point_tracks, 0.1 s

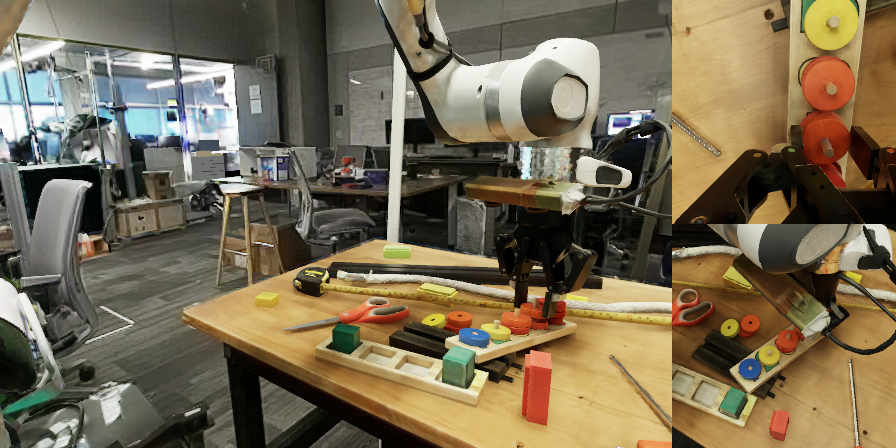R 279 113 592, -5 99 14, -53 -15 84, 35. Camera 298, -3 -98 -22
0: (545.3, 220.2, 0.575)
1: (553.6, 311.3, 0.569)
2: (517.2, 299.1, 0.615)

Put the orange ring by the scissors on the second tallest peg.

0: (544.4, 223.8, 0.577)
1: (542.1, 310.5, 0.586)
2: (528.9, 306.1, 0.602)
